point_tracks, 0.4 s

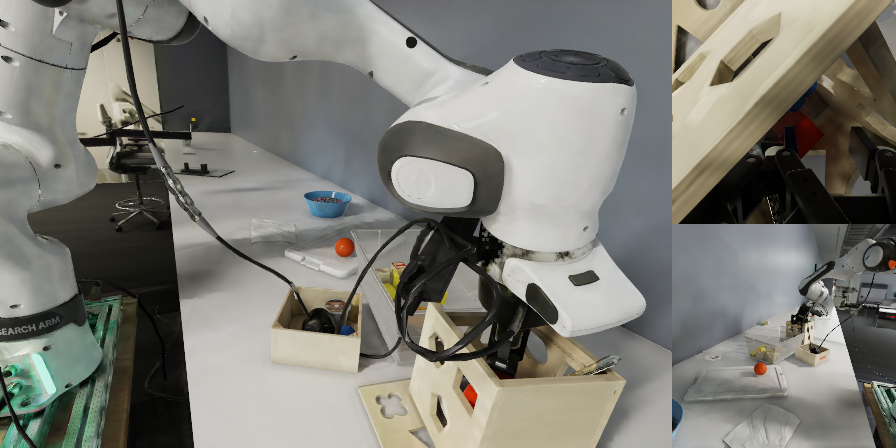R 206 173 416, 16 81 56, 53 -55 65, 43. Camera 374, 5 -94 -33
0: (517.4, 297.2, 0.348)
1: (497.6, 386.6, 0.395)
2: (508.4, 344.3, 0.436)

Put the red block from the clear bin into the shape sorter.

0: (522.8, 271.3, 0.333)
1: (501.1, 367.5, 0.380)
2: (512.1, 325.4, 0.421)
